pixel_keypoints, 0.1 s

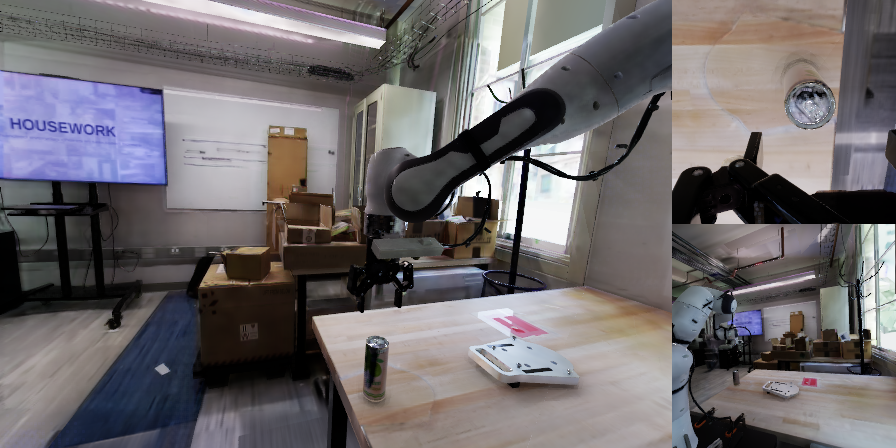R 97 190 607, -4 99 15, -95 1 -31, 87. Camera 488, 4 -99 -15

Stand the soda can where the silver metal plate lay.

R547549501565622502520631498
